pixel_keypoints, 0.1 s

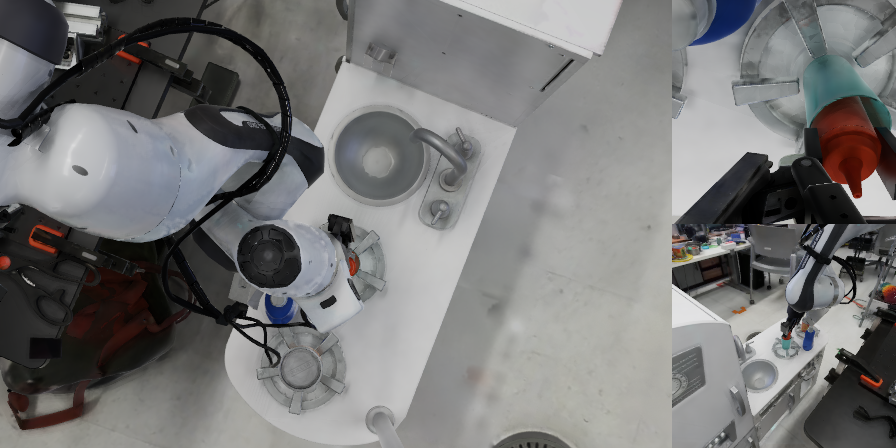R 11 63 1212, 24 8 97, 25 -97 2, 33. Camera 1311, 0 -10 -100

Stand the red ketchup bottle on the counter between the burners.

R484558479503571481507550480
